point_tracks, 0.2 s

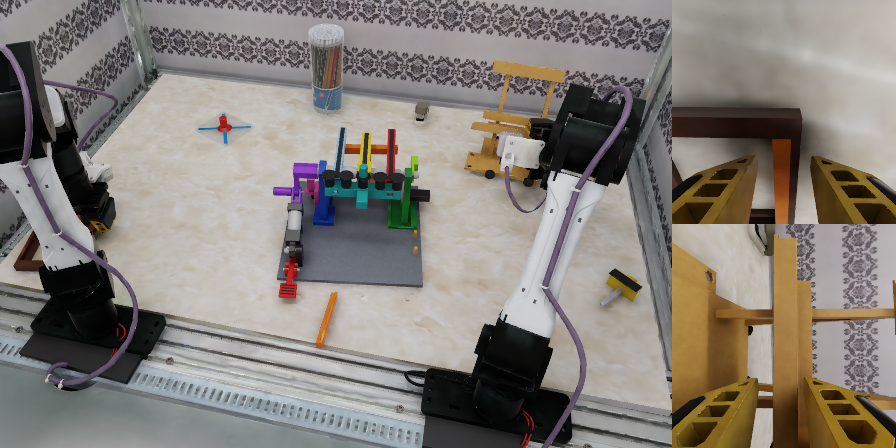R 375 -171 1118, -21 -50 84, 8 -87 -49, 31. L -446 8 1047, 0 71 70, 100 1 -1, 37. Camera 755, -1 -71 -70
0: (561.9, 160.9, 1.017)
1: (525.6, 148.1, 1.131)
2: (532.1, 123.4, 1.106)
10: (69.0, 177.7, 0.962)
11: (106.3, 228.4, 1.046)
12: (75.1, 228.1, 1.047)

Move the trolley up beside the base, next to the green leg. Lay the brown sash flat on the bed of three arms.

0: (562.2, 160.3, 1.017)
1: (527.8, 140.0, 1.122)
2: (530.3, 130.3, 1.112)
10: (68.9, 177.6, 0.962)
11: (96.1, 228.3, 1.047)
12: (85.2, 228.2, 1.047)
